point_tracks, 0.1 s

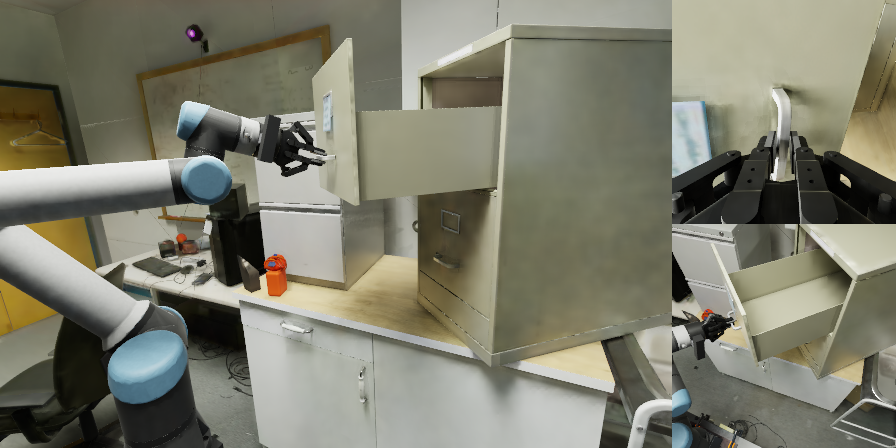R -44 -160 781, 85 15 50, -22 97 8, 13. Camera 563, -6 -97 -23
0: (270.1, 143.6, 0.721)
1: (319.3, 150.5, 0.780)
2: (316.4, 163.9, 0.783)

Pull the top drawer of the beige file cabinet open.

0: (264.9, 145.2, 0.717)
1: (313.8, 154.3, 0.778)
2: (312.1, 162.5, 0.780)
